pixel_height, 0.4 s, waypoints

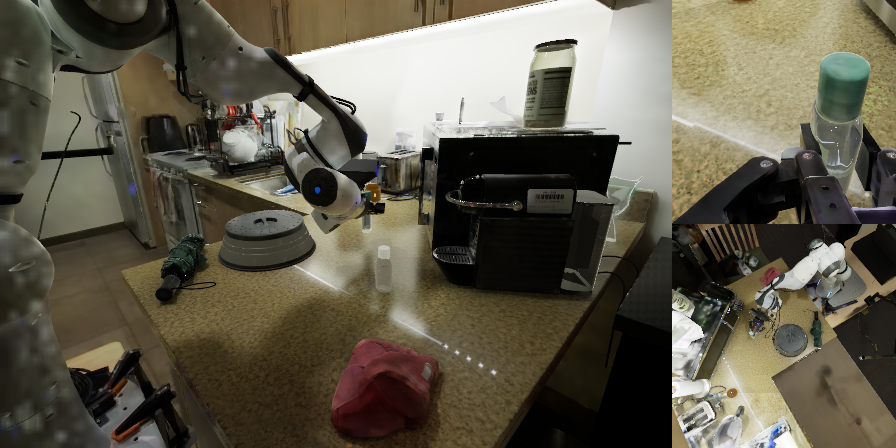R 74 282 882, 32 40 86, 94 0 -35, 24. Camera 379, -1 34 94, 100 4 0

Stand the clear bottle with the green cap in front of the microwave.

R365222064500502500476
